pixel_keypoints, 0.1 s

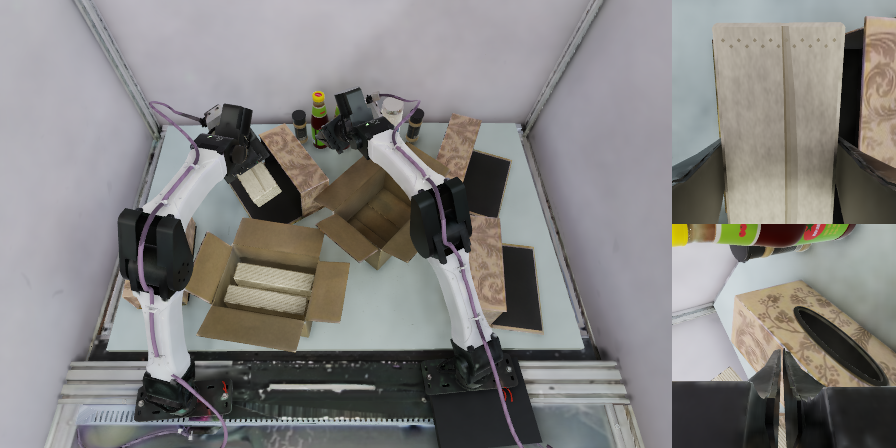R -37 -231 1053, -35 -28 89, 53 73 43, 0. L -228 -153 1029, -17 -18 97, 82 -57 4, 70. Camera 951, -1 -50 -86

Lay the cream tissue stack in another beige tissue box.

L419433566433421561408445559
